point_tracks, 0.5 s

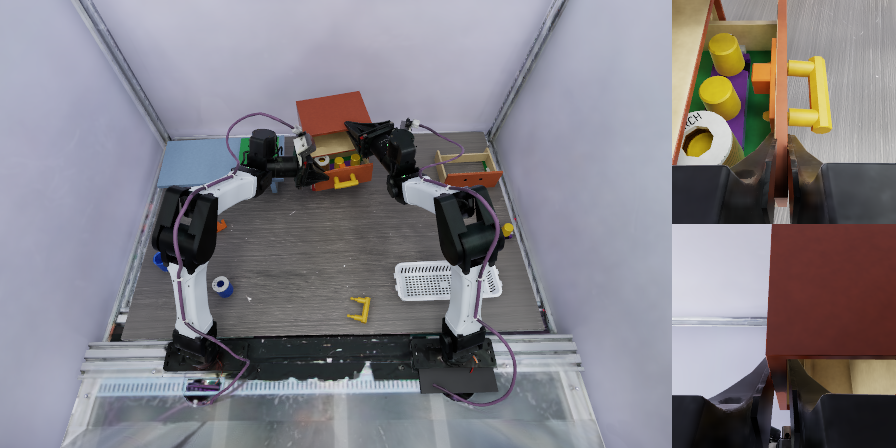R 40 -263 950, -47 -76 45, 1 51 86, 8. L -31 -139 987, 95 -8 30, 22 84 -50, 8. Camera 929, -1 -51 -86
0: (373.8, 156.3, 0.896)
1: (350.8, 122.5, 0.938)
2: (350.6, 130.2, 0.962)
10: (282.1, 175.8, 0.950)
11: (325.9, 178.2, 0.980)
12: (323.9, 170.6, 0.994)

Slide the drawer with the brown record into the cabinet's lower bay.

0: (374.3, 156.5, 0.897)
1: (351.2, 124.1, 0.943)
2: (351.0, 129.6, 0.960)
10: (280.6, 170.4, 0.956)
11: (324.1, 171.5, 0.985)
12: (322.6, 166.2, 0.996)
